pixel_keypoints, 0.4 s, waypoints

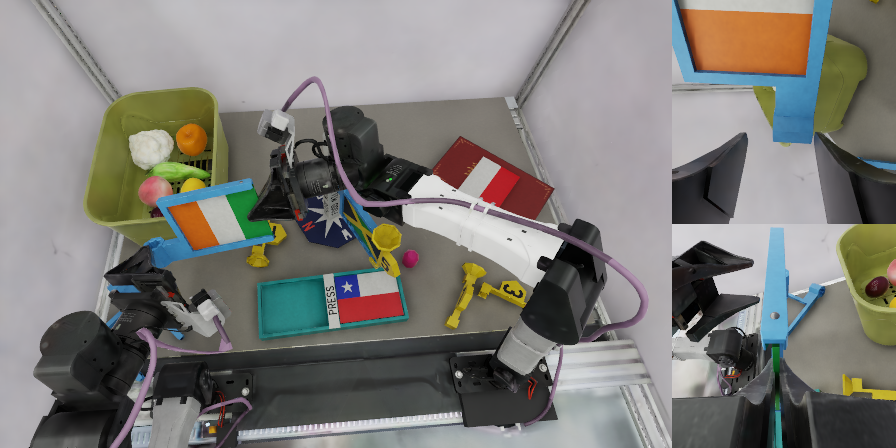R -133 -20 573, -97 21 6, -8 -62 78, 4. L -283 66 564, 15 -69 71, 22 72 66, 60. Camera 816, -1 -45 -89

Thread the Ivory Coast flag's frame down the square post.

R496422385412418380415408376 L274633446344546432311494402
